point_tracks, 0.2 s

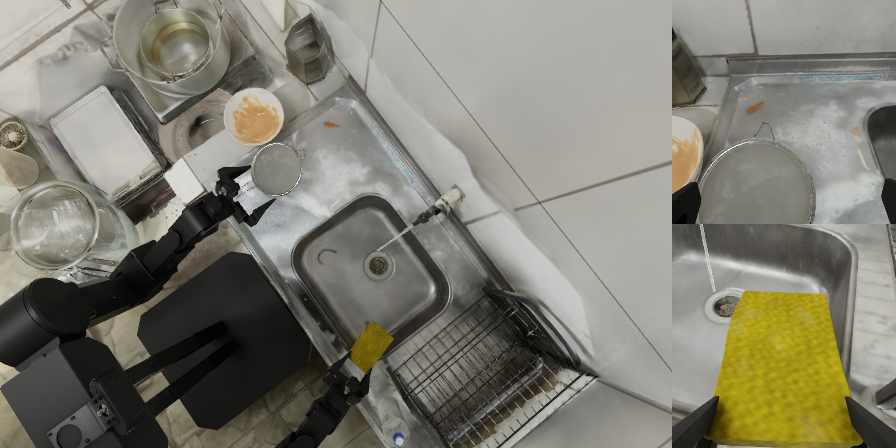R 61 372 1076, 56 -61 57, 78 62 -10, 66. L -189 -96 987, 74 -53 42, 60 79 -6, 100. Camera 1287, 0 -10 -99
0: (333.6, 401.1, 1.008)
1: (346.3, 352.3, 1.080)
2: (371.4, 373.4, 1.071)
10: (217.0, 210.1, 0.937)
11: (273.5, 204.4, 0.984)
12: (244.8, 166.1, 0.991)

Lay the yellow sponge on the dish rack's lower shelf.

0: (332.1, 371.3, 1.003)
1: (355.7, 328.3, 1.064)
2: (374.3, 353.2, 1.057)
10: (217.5, 211.0, 0.937)
11: (273.9, 205.2, 0.984)
12: (245.3, 166.9, 0.992)
